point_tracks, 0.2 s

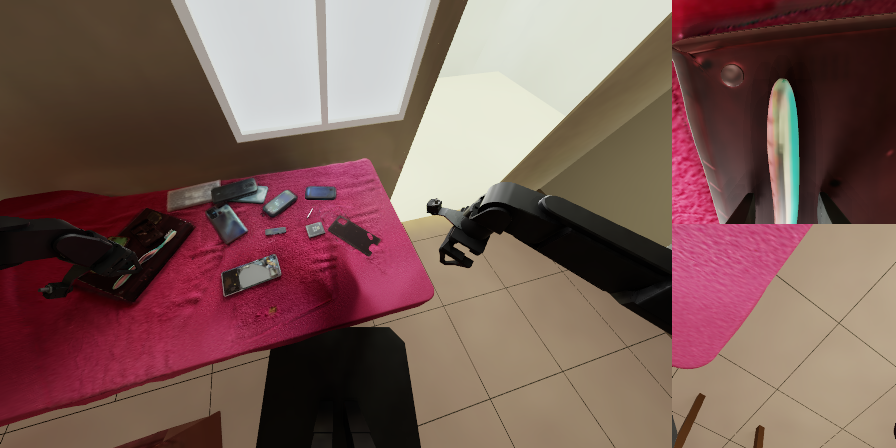R 292 55 500, -2 53 85, 61 -67 42, 99. L -545 115 535, -1 53 85, -91 -35 21, 29. Base. Camera 563, 1 -53 -85
0: (483.5, 220.1, 0.398)
1: (443.3, 264.0, 0.475)
2: (460.9, 229.9, 0.525)
10: (85.0, 248.0, 0.433)
11: (125.9, 263.4, 0.540)
12: (138.7, 270.7, 0.530)
base: (0.000, 0.000, 0.000)

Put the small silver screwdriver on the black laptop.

0: (483.5, 220.1, 0.398)
1: (443.3, 264.0, 0.475)
2: (461.0, 229.9, 0.525)
10: (76.2, 246.5, 0.419)
11: (118.6, 263.8, 0.525)
12: (131.9, 271.5, 0.514)
